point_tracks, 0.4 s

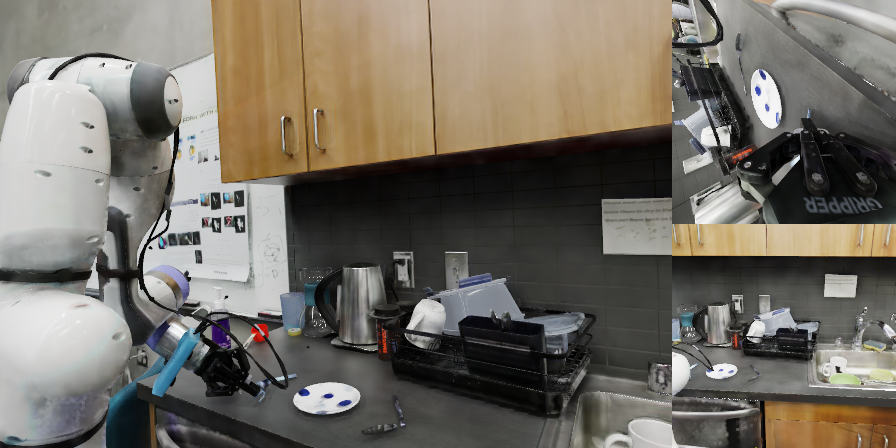R -174 349 847, 83 55 1, -55 83 11, 3. Camera 387, -5 -100 -2
0: (206.0, 358.3, 0.846)
1: (256.6, 385.3, 0.846)
2: (250.7, 394.0, 0.849)

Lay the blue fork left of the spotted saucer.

0: (207.9, 357.5, 0.858)
1: (257.5, 384.4, 0.859)
2: (252.6, 391.8, 0.861)
